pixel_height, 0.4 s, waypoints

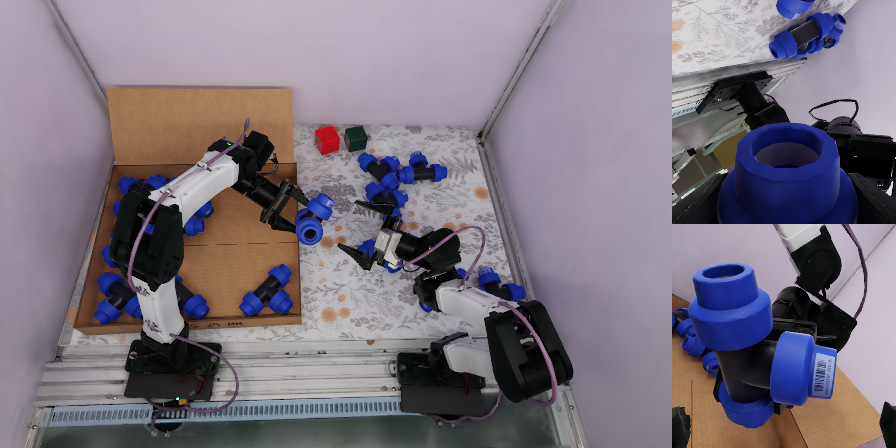R 86 729 415, -94 -13 32, 32 -63 71, 92. L -10 784 456, 84 44 -33, 54 -56 63, 55. Camera 989, 6 87 50, 100 -7 0

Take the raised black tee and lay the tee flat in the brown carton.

R349208226477516482501 L290225197514505515485
